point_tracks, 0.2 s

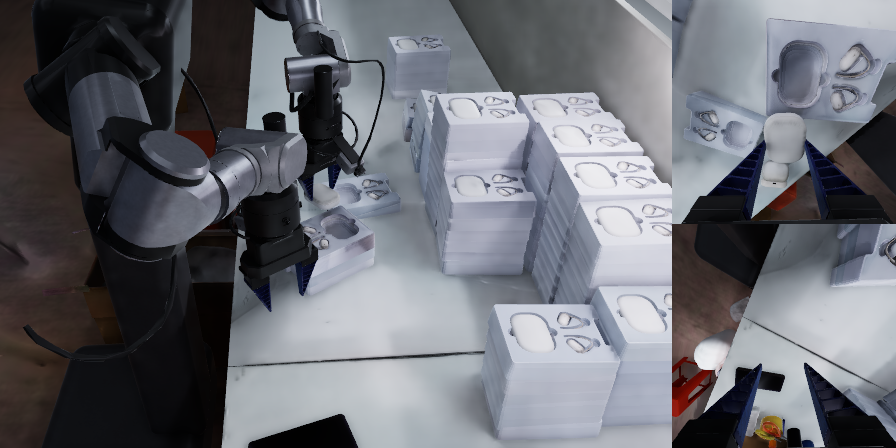R -87 126 1100, 1 78 63, 82 -36 44, 63. L -31 -69 1397, 3 80 59, -75 41 -52, 57. Camera 935, 0 -78 -62
0: (280.4, 244.3, 1.025)
1: (263.7, 307.8, 1.082)
2: (305.2, 287.7, 1.119)
10: (318.9, 143.3, 1.325)
11: (308.0, 198.9, 1.377)
12: (335.0, 185.2, 1.417)

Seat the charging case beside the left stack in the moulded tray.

0: (280.3, 244.4, 1.025)
1: (263.5, 308.0, 1.082)
2: (305.2, 287.8, 1.119)
10: (332.2, 154.6, 1.285)
11: (328.7, 208.4, 1.344)
12: (342.4, 202.0, 1.361)
